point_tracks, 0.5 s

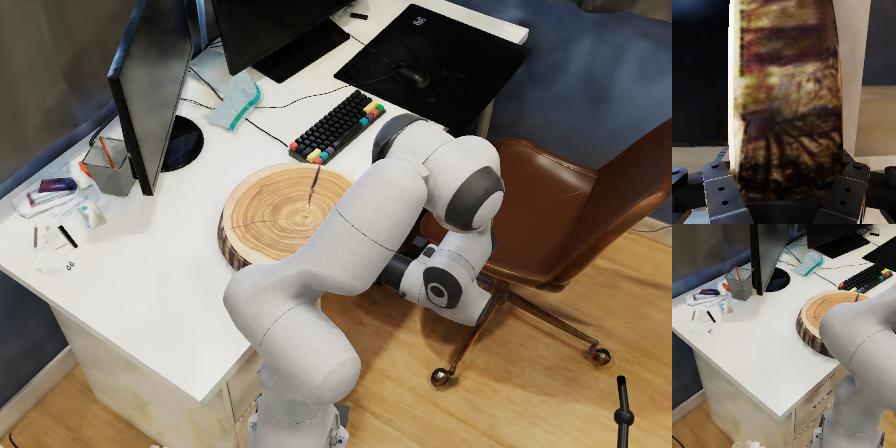R 27 57 1631, -83 -36 43, 7 69 72, 55. Camera 1304, 0 -65 -76
0: (395.0, 271.0, 1.580)
1: (347.3, 238.5, 1.604)
2: (349.4, 260.8, 1.658)

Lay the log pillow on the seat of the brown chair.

0: (413.3, 259.1, 1.517)
1: (369.0, 225.3, 1.561)
2: (369.0, 236.2, 1.586)
